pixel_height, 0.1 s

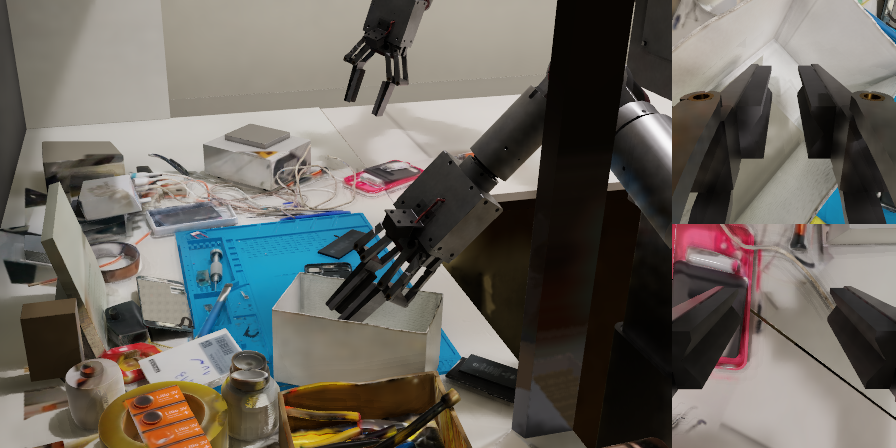R 51 434 1453, -31 95 -4, -77 -22 60, 50. L 12 476 811, -66 75 -4, -41 -31 86, 15. Camera 561, 0 42 91, 100 0 0

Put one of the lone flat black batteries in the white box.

R365104127500500500499 L350313083484519500501
